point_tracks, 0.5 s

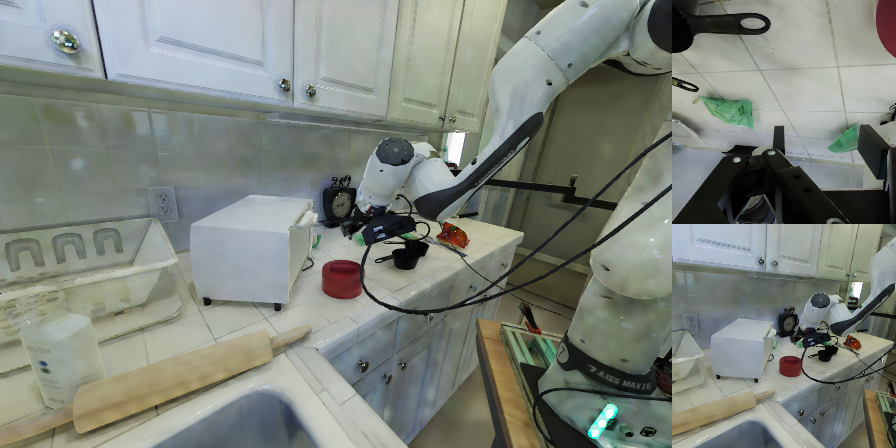R 69 29 790, -12 49 86, -92 28 -28, 58. Camera 399, 6 -95 -31
0: (367.5, 212.6, 0.687)
1: (370.1, 230.0, 0.801)
2: (347.0, 237.4, 0.779)

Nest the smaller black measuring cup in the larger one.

0: (380.7, 200.6, 0.777)
1: (379.2, 224.8, 0.878)
2: (365.4, 234.4, 0.836)
